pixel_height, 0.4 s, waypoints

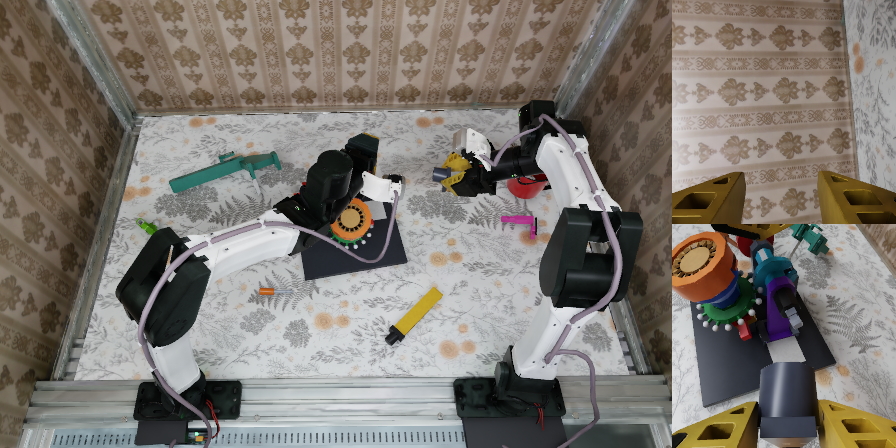R 201 763 546, -83 53 17, 15 -8 98, 27. L 53 718 576, 50 20 84, -5 98 -21, 35. Camera 965, -2 87 50, 100 2 0

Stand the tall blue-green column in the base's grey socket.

R415175135537466504473 L309128231474450503499
